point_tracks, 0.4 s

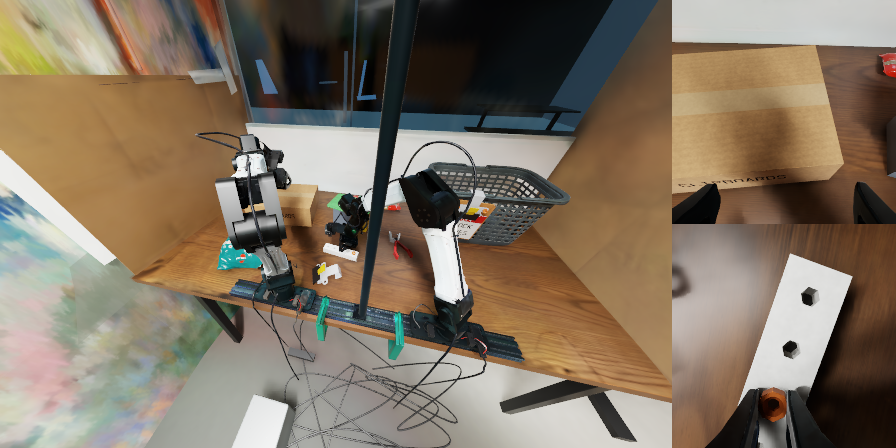R 24 100 801, -37 71 60, 4 -63 77, 15. L -217 -169 753, 17 -5 98, 98 13 -16, 69. Camera 621, 0 -78 -63
0: (353.7, 227.9, 0.729)
1: (341.5, 250.8, 0.788)
2: (341.6, 244.7, 0.815)
10: (265.2, 175.3, 0.635)
11: (291.9, 182.6, 0.746)
12: (271.0, 180.4, 0.760)

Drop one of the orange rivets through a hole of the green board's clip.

0: (354.3, 217.9, 0.699)
1: (340.4, 240.6, 0.764)
2: (340.6, 235.1, 0.786)
10: (265.2, 175.4, 0.634)
11: (291.9, 182.5, 0.745)
12: (270.8, 180.3, 0.760)
